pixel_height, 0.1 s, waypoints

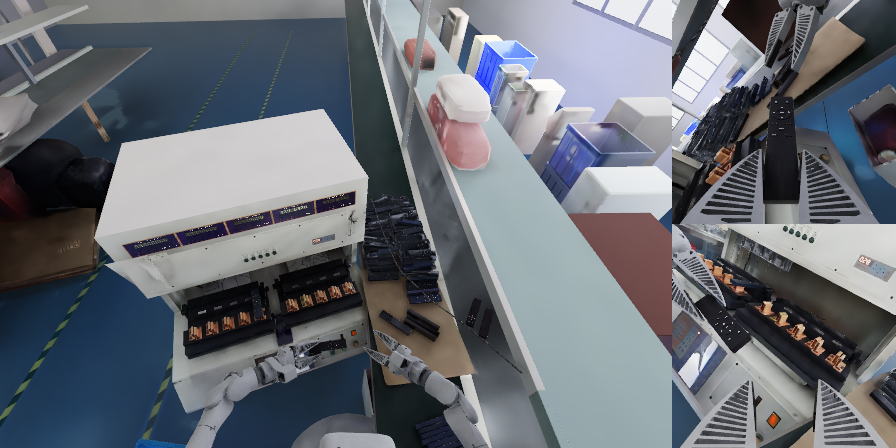R 117 1209 514, -66 35 67, 53 -41 74, 64. L -101 1230 495, 78 35 52, 12 73 -67, 38. Camera 1322, -2 72 69, 100 2 0

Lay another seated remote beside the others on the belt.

R365345118510482492502 L320348095504508504462
